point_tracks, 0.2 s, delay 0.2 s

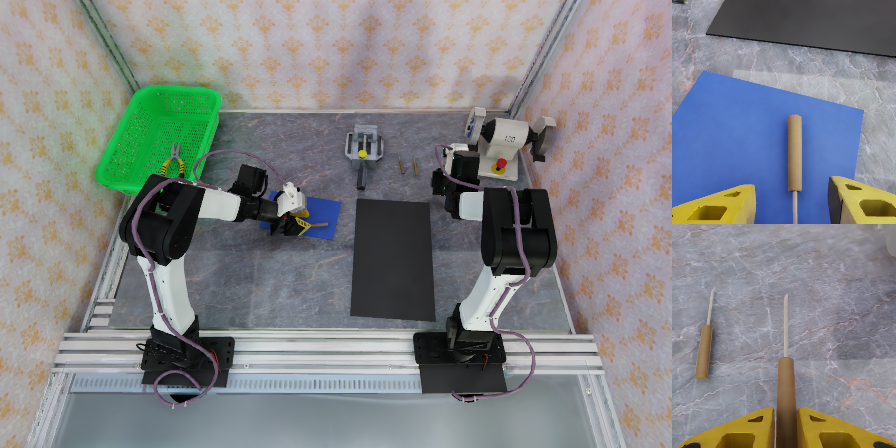R 296 -134 1061, 4 -39 92, 100 3 -3, 8. L -80 -11 1032, 84 19 51, 10 86 -50, 30. Camera 928, -1 -49 -87
0: (455.5, 188.5, 0.951)
1: (439.7, 174.6, 1.061)
2: (450.0, 174.8, 1.060)
10: (263.3, 210.4, 0.971)
11: (306.4, 228.2, 1.019)
12: (305.2, 212.0, 1.044)

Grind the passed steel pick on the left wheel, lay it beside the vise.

0: (438.9, 182.5, 1.003)
1: (425.1, 168.0, 1.110)
2: (432.1, 167.9, 1.110)
10: (263.3, 210.2, 0.971)
11: (306.4, 228.1, 1.019)
12: (305.2, 211.8, 1.044)
